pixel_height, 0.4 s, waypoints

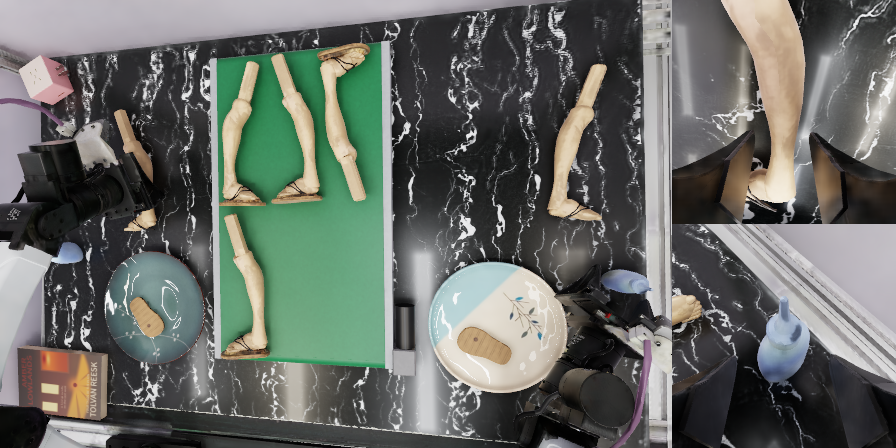R 287 669 -103, 58 28 76, 80 -1 -61, 76. L -507 682 45, -7 94 34, 98 0 19, 47. Camera 705, -20 98 -1, 98 20 0

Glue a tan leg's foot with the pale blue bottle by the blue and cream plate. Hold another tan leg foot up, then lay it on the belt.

R631282039502504499499 L146195023500500500499
